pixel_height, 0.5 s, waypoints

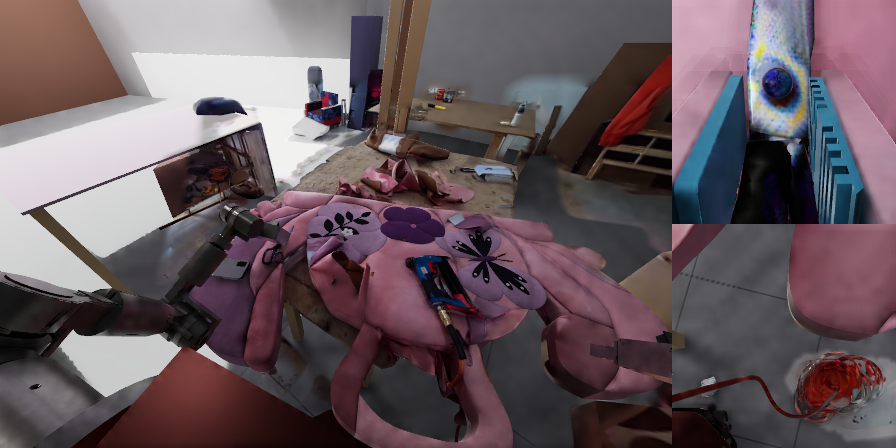R 544 476 155, 20 87 46, 92 0 -39, 74. L -212 612 608, 19 84 51, 94 -1 -33, 18. Base. Head 23 41. Camera 723, 0 66 75, 100 0 0

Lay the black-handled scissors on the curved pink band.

R626360246500501499500 L282241110499500501525 B500500500 E499500
